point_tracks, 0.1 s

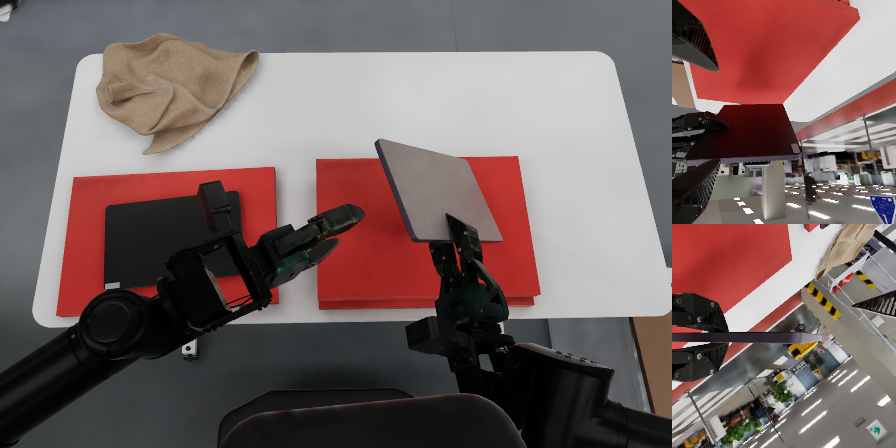R 171 -3 727, -12 -86 50, 64 -45 -63, 10. L 37 1 702, 80 -31 51, 36 -43 -83, 95. Camera 884, 2 -33 -95
0: (467.8, 295.4, 0.668)
1: (440.3, 226.3, 0.737)
2: (455.6, 217.5, 0.718)
10: (291.9, 252.7, 0.640)
11: (378.0, 206.9, 0.654)
12: (346.1, 240.7, 0.750)

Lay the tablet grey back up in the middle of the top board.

0: (456.8, 294.3, 0.698)
1: (436.5, 224.2, 0.758)
2: (444.3, 218.6, 0.742)
10: (291.2, 251.4, 0.641)
11: (377.1, 205.4, 0.655)
12: (345.2, 239.4, 0.750)
